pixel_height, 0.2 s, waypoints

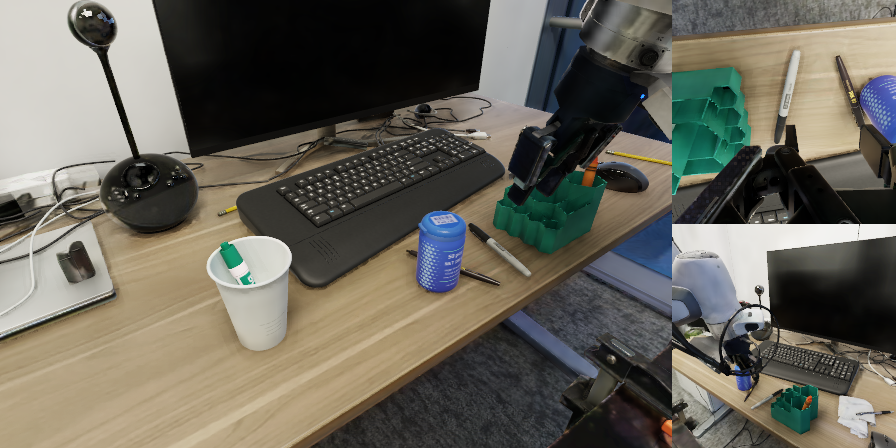R 230 240 436, -20 96 21, -86 -7 -50, 51. Camera 368, -2 54 84, 100 4 0

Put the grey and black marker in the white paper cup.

R530208099496513493499
